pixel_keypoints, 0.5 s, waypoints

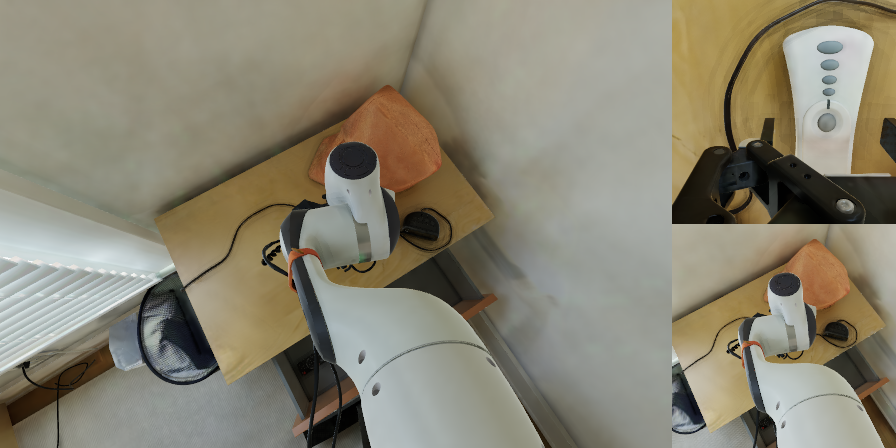R 27 7 737, 1 29 96, -58 -78 24, 79. Camera 750, 0 -27 -96

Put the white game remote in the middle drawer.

R513486525523531522498484521
